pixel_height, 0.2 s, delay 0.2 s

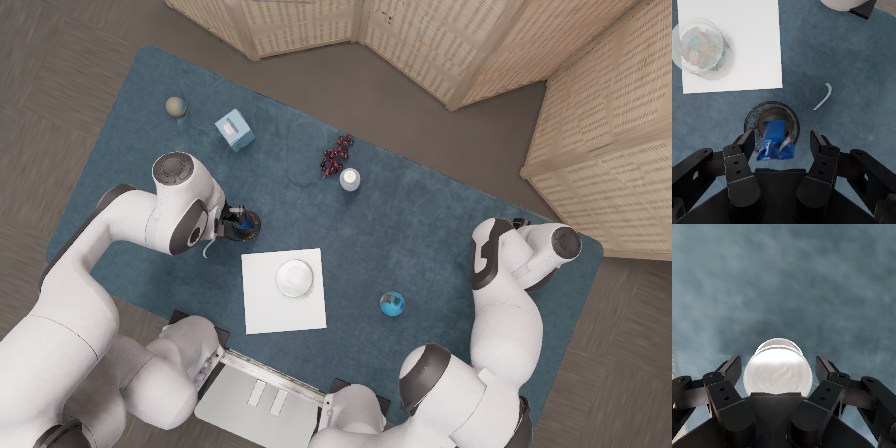R 487 1183 -2, 1 100 -1, -39 -1 -92, 79. L -272 1024 53, 1 97 -23, -100 1 -1, 59. Camera 1200, 1 100 5, 100 -1 0

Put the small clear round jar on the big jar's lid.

R503244017501500501447 L206235163499531501466
